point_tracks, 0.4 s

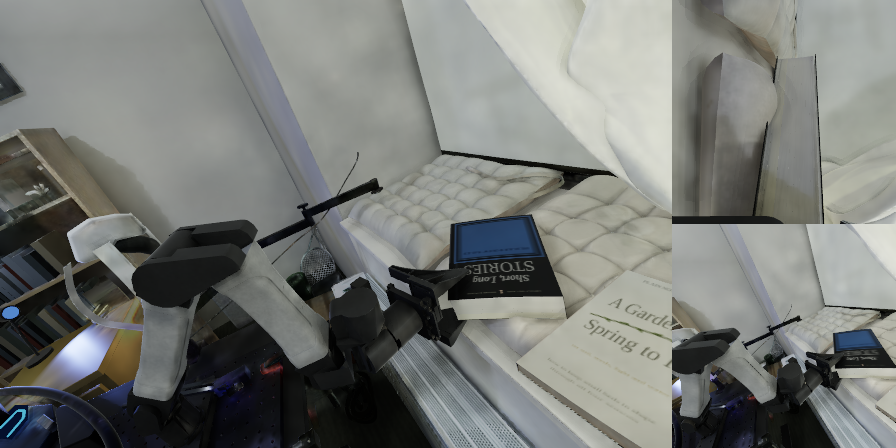R 210 111 483, 77 -48 43, -32 -86 -39, 74. Camera 457, -39 -82 -42
0: (417.2, 339.8, 0.431)
1: (469.7, 313.8, 0.501)
2: (460.8, 268.9, 0.464)

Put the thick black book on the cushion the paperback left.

0: (417.8, 340.2, 0.431)
1: (467.9, 304.8, 0.493)
2: (463.0, 279.7, 0.472)
